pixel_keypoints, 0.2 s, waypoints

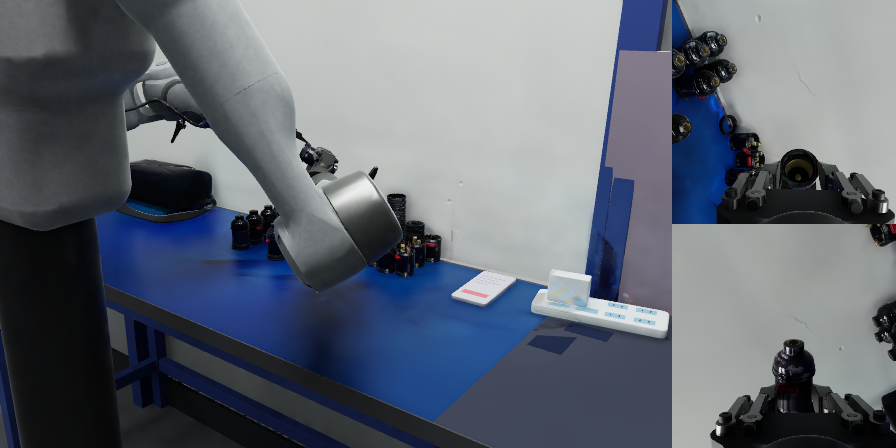R -43 -129 1291, -10 -39 91, -45 84 31, 34. L -70 -145 1293, 73 30 61, 47 -88 -12, 39. Camera 475, 0 -95 -31

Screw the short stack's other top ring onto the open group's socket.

R481433500480390502471415498 L409375506468379495459408505
